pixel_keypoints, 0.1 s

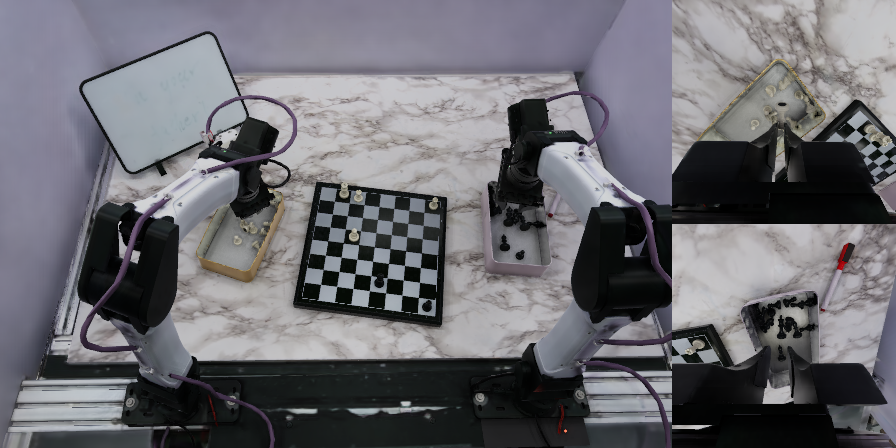R 351 -43 1022, 20 15 97, 96 18 -23, 29. L -168 -31 1027, -18 6 98, 86 -47 18, 11. Camera 953, 1 -48 -88

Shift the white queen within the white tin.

R684448506661466506690472504 L417476482414480481407490482
